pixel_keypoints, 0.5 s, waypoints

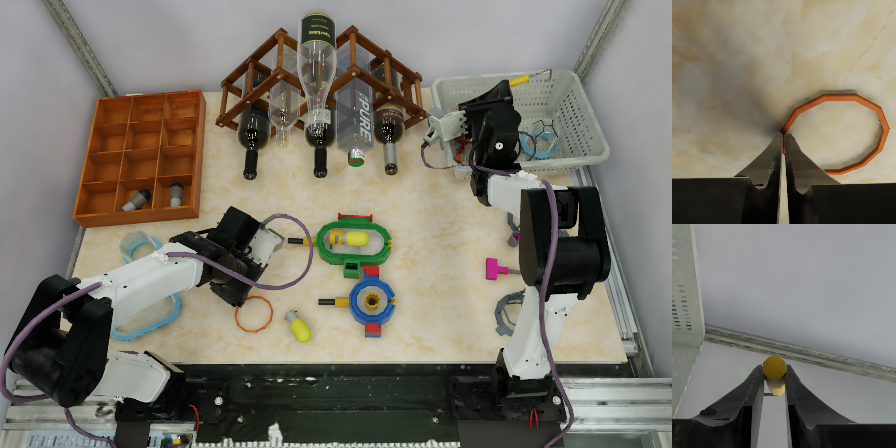R 331 -272 987, 8 -83 55, -29 -55 -78, 14. L -191 151 1000, 19 30 94, 81 50 -32, 3. Camera 957, -4 -48 -87

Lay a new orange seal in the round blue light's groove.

R671363500664304494664292505 L379582464407602470401595468
